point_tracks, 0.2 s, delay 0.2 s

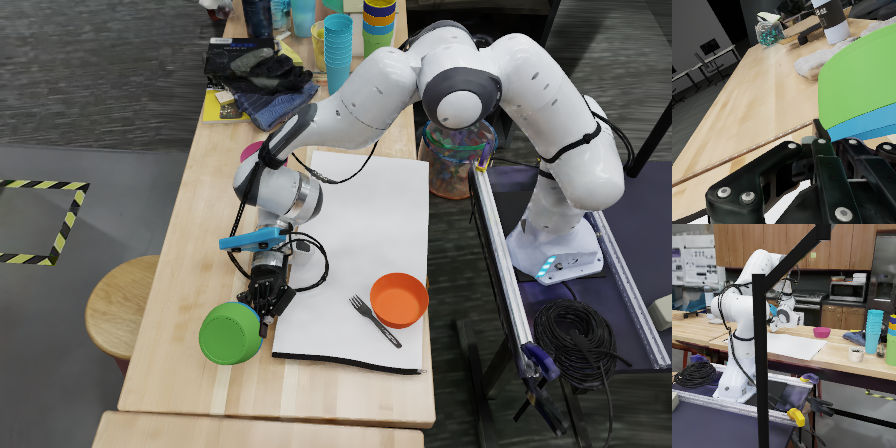R -144 205 1031, -6 85 -52, -88 20 43, 6. Camera 1012, 0 -61 -80
0: (268.7, 274.4, 1.093)
1: (266.5, 330.1, 1.026)
2: (255.2, 331.7, 1.037)

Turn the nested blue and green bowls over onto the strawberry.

0: (266.3, 276.8, 1.104)
1: (261.4, 331.8, 1.035)
2: (252.8, 332.9, 1.044)
